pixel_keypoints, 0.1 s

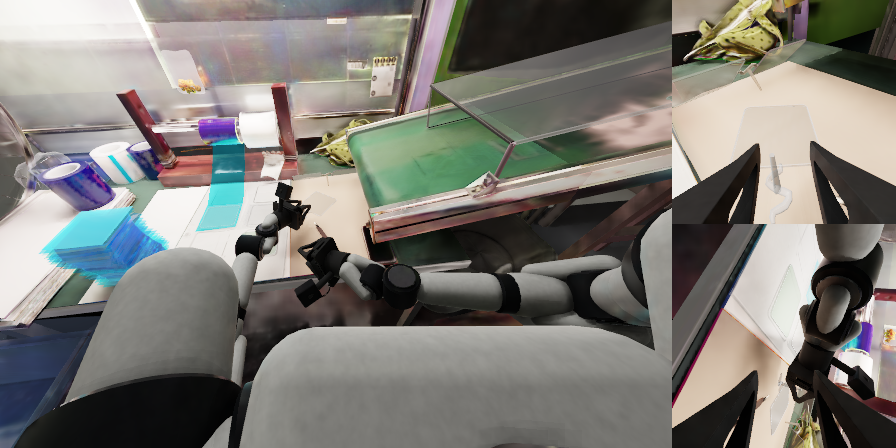R -75 82 540, -75 -6 66, -36 -79 -49, 43. L -110 -63 728, 55 -44 71, 83 39 -39, 38. Base. Camera 547, -1 -69 -72

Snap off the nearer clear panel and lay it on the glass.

R507561500477563503464532497 L435486446471468449455458456 B500500500
